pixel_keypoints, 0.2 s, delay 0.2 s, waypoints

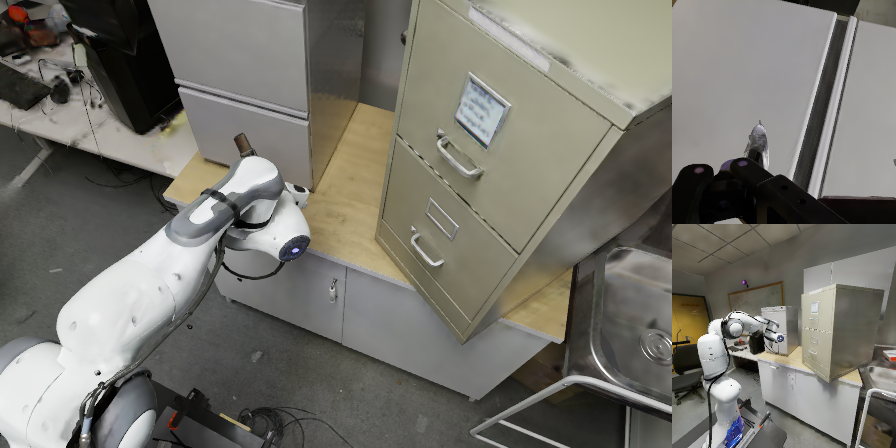R -214 -178 1046, -40 -65 64, -23 -61 -76, 87. Camera 1104, 1 -56 -83

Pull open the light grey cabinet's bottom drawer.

R428411544423370522409330508
